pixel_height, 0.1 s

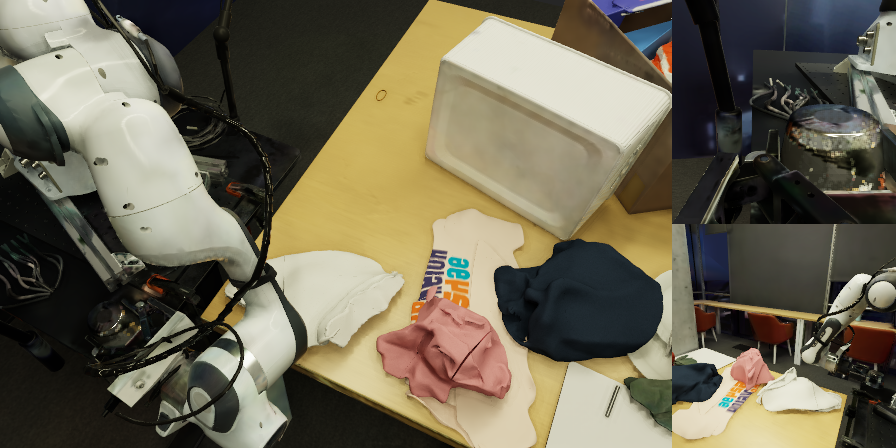R -370 741 373, -83 5 56, 55 -7 83, 72. Camera 794, 0 79 61, 100 0 0

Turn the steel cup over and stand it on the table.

R124267136522508463460
